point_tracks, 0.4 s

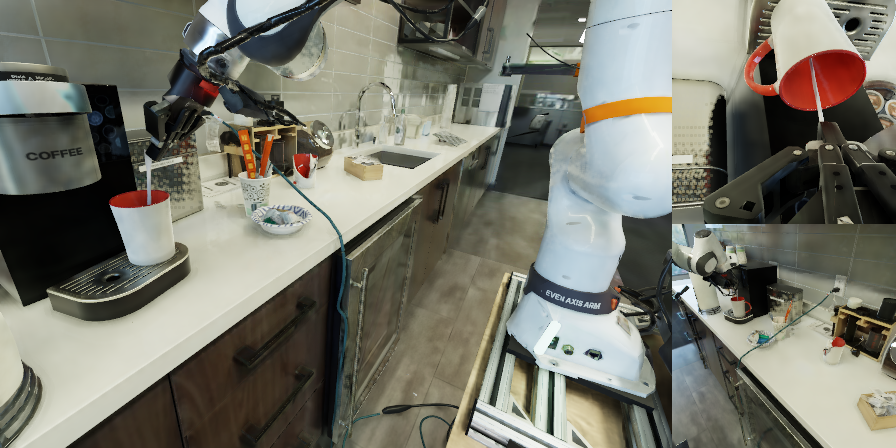R -297 -120 536, -62 74 26, -13 24 -96, 1. Camera 351, 5 -92 -40
0: (193.0, 90.2, 0.504)
1: (160.7, 151.5, 0.546)
2: (152.2, 151.8, 0.525)

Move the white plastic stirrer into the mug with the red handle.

0: (191.4, 88.5, 0.503)
1: (158.9, 150.0, 0.545)
2: (150.6, 150.2, 0.525)
